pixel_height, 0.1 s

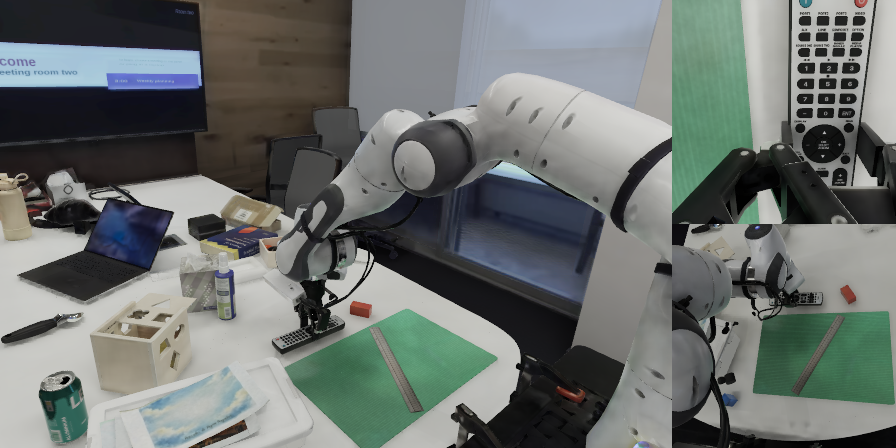R -53 636 937, -2 100 1, -61 -2 79, 49. Camera 662, 1 34 94, 100 -2 0

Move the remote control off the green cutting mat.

R310333021499496497460
